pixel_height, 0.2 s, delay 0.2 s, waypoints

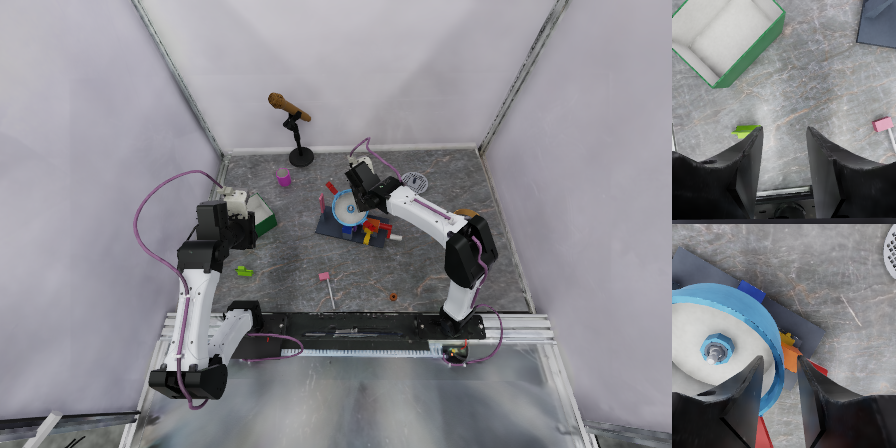R 64 805 542, -6 76 65, 96 -13 24, 30. L -288 734 393, 8 70 71, 99 1 -12, 35. Camera 971, -4 87 50, 100 5 0

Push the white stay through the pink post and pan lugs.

R366201167501500500470 L255236223494510502501
